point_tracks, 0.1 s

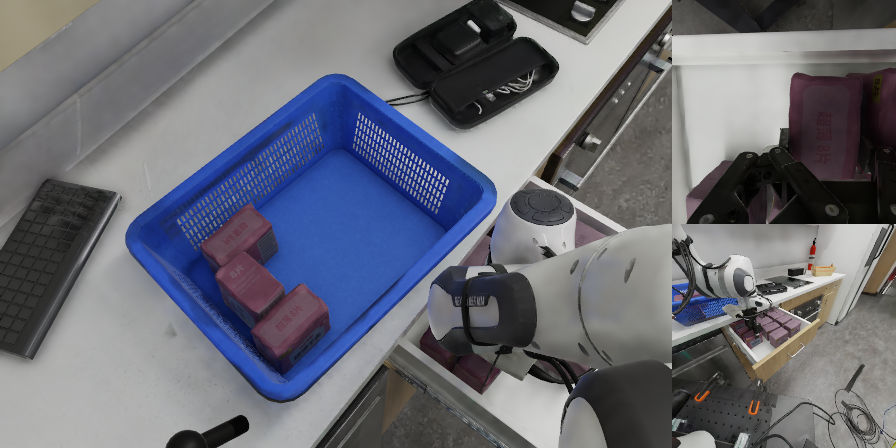R 240 194 960, 3 63 78, -77 -49 42, 54. Camera 851, -4 -50 -87
0: (506.4, 309.3, 0.867)
1: (513.6, 364.1, 0.945)
2: (471.5, 336.4, 0.976)

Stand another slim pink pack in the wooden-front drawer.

0: (506.2, 309.2, 0.867)
1: (501.8, 356.5, 0.953)
2: (482.3, 343.7, 0.968)
